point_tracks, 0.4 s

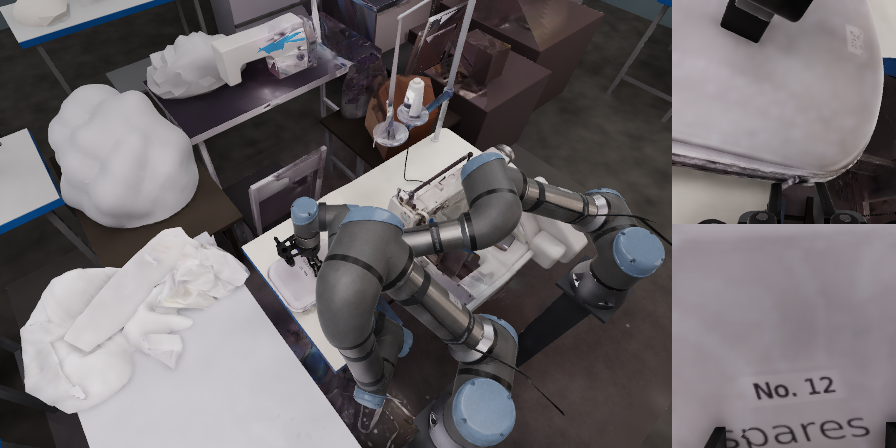R -85 141 1296, 0 58 81, -54 -68 49, 88. L 32 211 1271, -9 -12 99, 69 -73 -2, 22. Camera 1201, -1 -58 -81
0: (308.5, 246.8, 1.199)
1: (319.0, 278.0, 1.270)
2: (302.7, 254.5, 1.323)
10: (350.2, 299.1, 1.152)
11: (350.0, 283.3, 1.270)
12: (341.3, 292.4, 1.271)

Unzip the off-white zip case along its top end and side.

0: (308.9, 247.4, 1.201)
1: (319.6, 278.4, 1.272)
2: (303.3, 255.0, 1.325)
10: (351.8, 297.8, 1.156)
11: (351.7, 281.9, 1.274)
12: (343.2, 290.9, 1.276)
